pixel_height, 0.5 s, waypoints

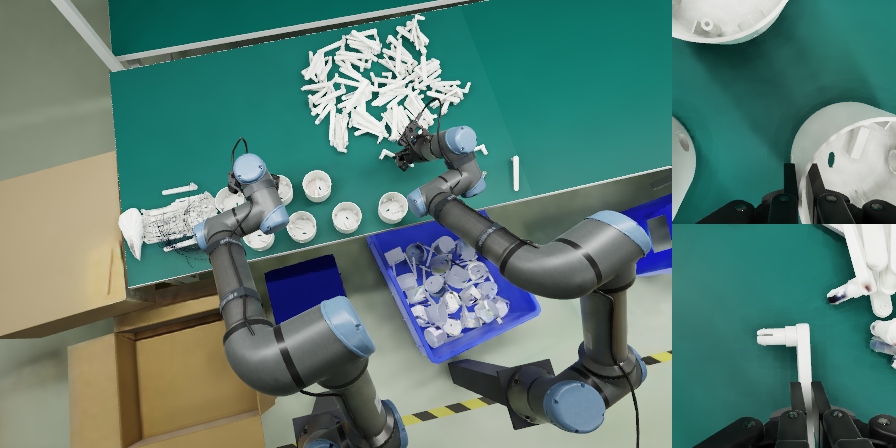R 206 1198 564, -43 87 26, 51 0 86, 7. L -200 1176 400, 2 100 7, 34 -7 94, 8. Camera 1231, 0 96 27, 100 0 0

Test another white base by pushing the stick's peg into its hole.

R397156034500500500493 L277194112500502500492
